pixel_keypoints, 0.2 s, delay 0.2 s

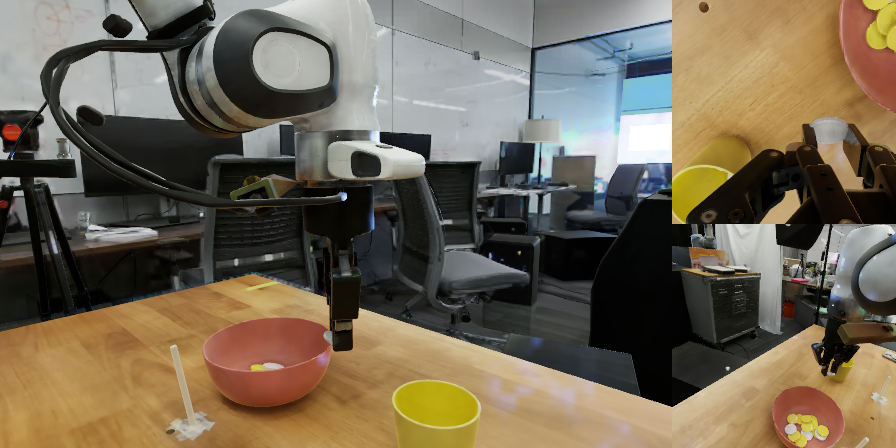R 6 121 465, 2 99 14, -9 -14 99, 28. Camera 296, -2 -99 -14

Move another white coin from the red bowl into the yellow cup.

R570503331576697370561685309
